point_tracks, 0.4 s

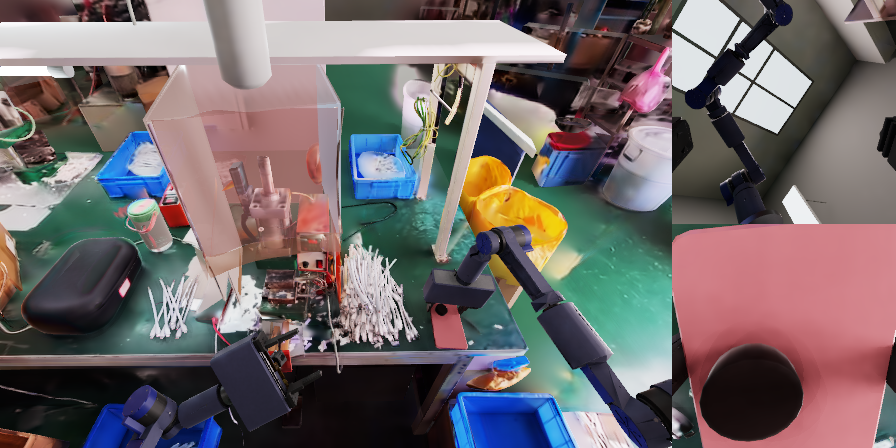R 297 233 875, -7 68 73, 99 11 -1, 77. L -60 241 588, 88 -47 -4, -47 -88 -6, 82. Base. Camera 793, 0 -74 -67
0: (459.8, 285.5, 0.788)
1: (426.7, 307.2, 0.876)
2: (462.2, 311.4, 0.875)
10: (246.5, 384.1, 0.593)
11: (290.1, 331.0, 0.585)
12: (316.5, 378.5, 0.591)
base: (0.000, 0.000, 0.000)

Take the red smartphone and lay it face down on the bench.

0: (466.9, 283.8, 0.797)
1: (443.6, 306.4, 0.888)
2: (464.3, 307.5, 0.885)
10: (246.4, 384.1, 0.593)
11: (290.0, 331.1, 0.585)
12: (316.4, 378.5, 0.591)
